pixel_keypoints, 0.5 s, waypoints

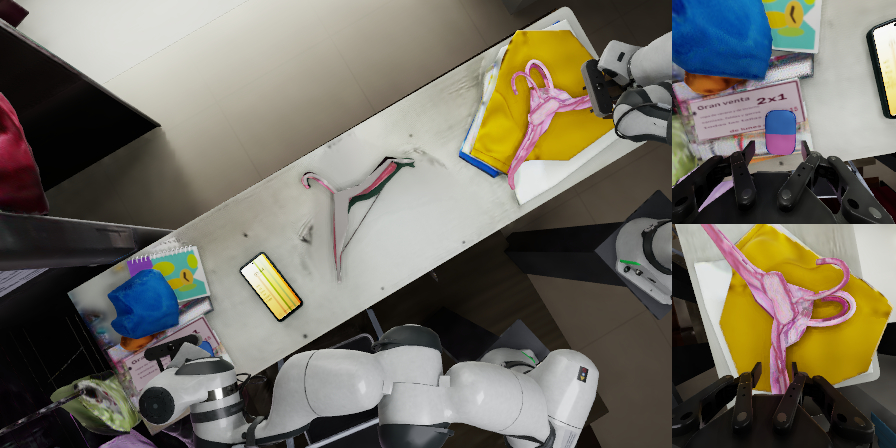R 611 -300 1397, -10 6 99, -29 -96 3, 53. L -329 345 1407, -1 4 100, 95 -31 2, 78. Camera 1472, 0 -4 -100

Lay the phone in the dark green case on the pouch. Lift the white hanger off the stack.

R734311455716354460703310460 L395655484425627485386662486
